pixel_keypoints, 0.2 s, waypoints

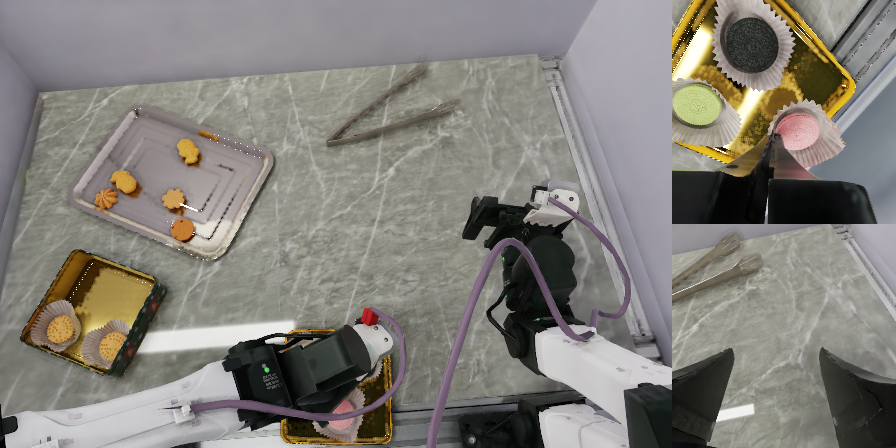R 276 -30 738, 10 -83 55, 99 12 2, 83. L -5 257 679, 42 29 86, 61 62 -50, 4. Camera 790, -2 -39 -92

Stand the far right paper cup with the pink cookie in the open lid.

R675569500636467500697479500 L460759528496764529489749525
